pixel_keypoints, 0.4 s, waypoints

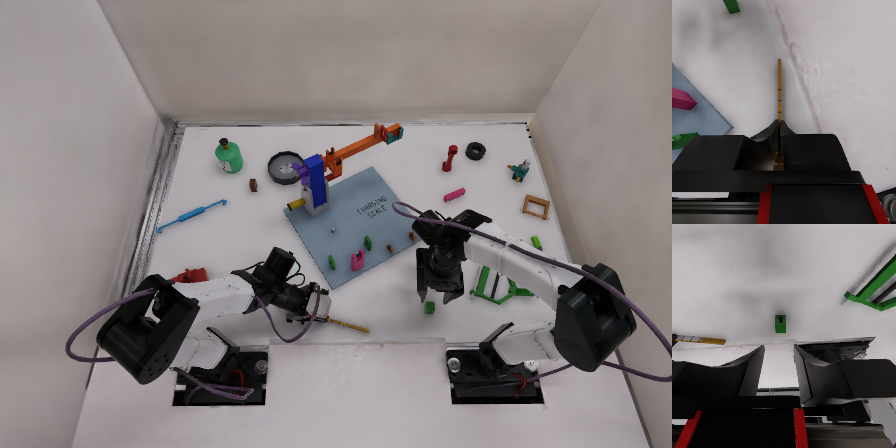R 225 167 910, 0 50 86, 100 7 -5, 46. L -28 225 945, 83 45 32, -27 84 -46, 6. Camera 950, -1 -50 -87

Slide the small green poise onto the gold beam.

R607581517579607515610609517 L445610501488644502490634499
